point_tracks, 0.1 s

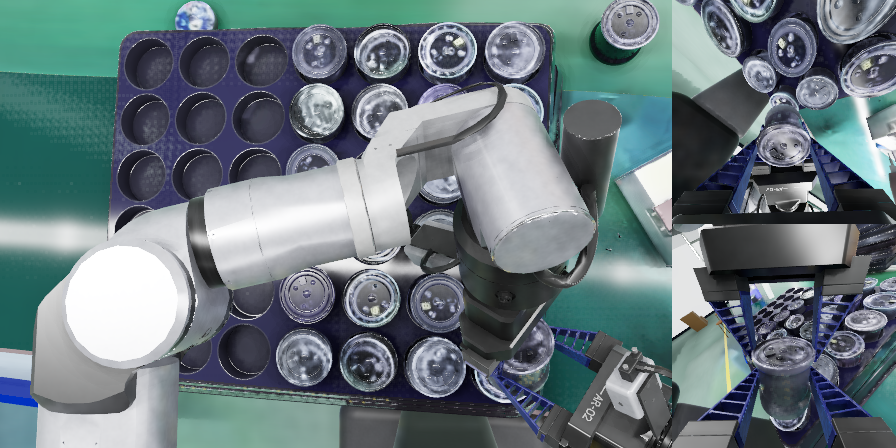R 192 138 659, -77 -43 48, 62 -71 35, 63. L 187 123 637, 21 54 81, 65 -70 30, 70. Camera 901, -16 -7 -98
0: (624.1, 416.2, 0.602)
1: (493.7, 382.2, 0.645)
2: (533.3, 322.2, 0.674)
10: (519.5, 289.5, 0.540)
11: (539.2, 309.6, 0.651)
12: (490.9, 375.5, 0.624)

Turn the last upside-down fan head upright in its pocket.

0: (624.0, 416.1, 0.602)
1: (495.8, 378.7, 0.646)
2: (531.2, 325.0, 0.672)
10: (519.4, 289.6, 0.540)
11: (535.2, 315.1, 0.649)
12: (495.2, 369.6, 0.626)
